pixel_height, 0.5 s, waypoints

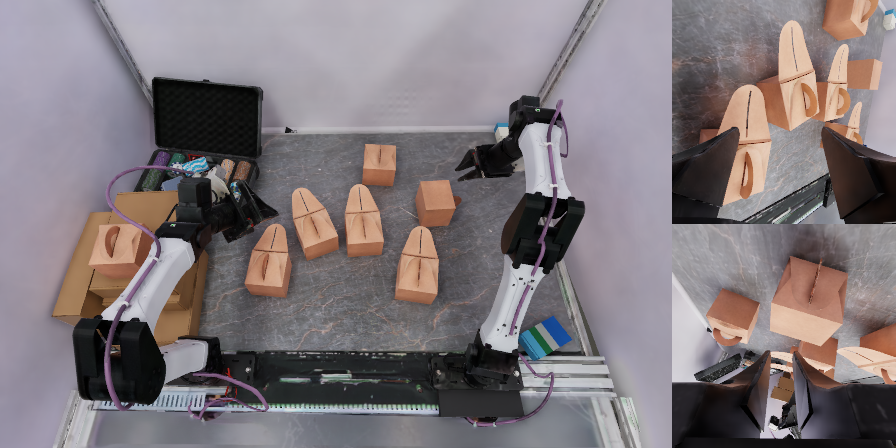R 309 790 595, -28 94 22, 17 27 -95, 24. L -200 784 463, 45 62 64, 76 -65 10, 84. Camera 952, -2 87 50, 100 2 0

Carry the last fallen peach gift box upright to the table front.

R467185130471520509516 L260219168500500500501
